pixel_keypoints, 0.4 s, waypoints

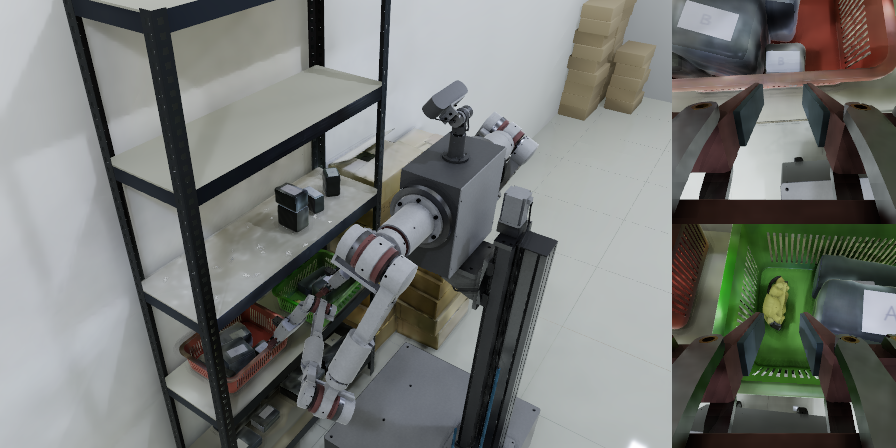R -51 251 2192, -51 49 71, 51 -49 71, 33. L -202 398 1968, -39 53 75, 64 -44 64, 35. Camera 1145, 0 -83 -56

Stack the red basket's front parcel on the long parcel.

R506576495485605493494591497 L451656500444672498435684502
